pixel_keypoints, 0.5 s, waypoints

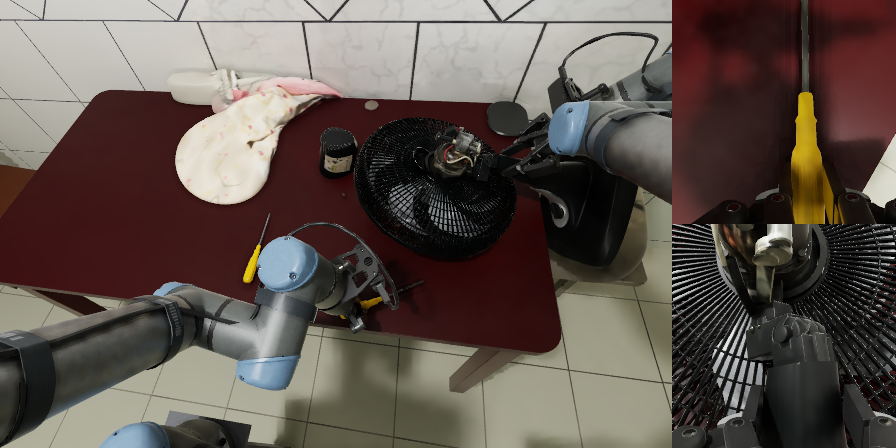R 359 -128 750, -57 34 74, 18 -83 52, 49. L 46 169 738, 38 38 84, 40 76 -52, 20. Camera 742, -8 -54 -84

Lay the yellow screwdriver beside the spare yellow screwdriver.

R731363500671416514671401486 L450567472476582501467575482
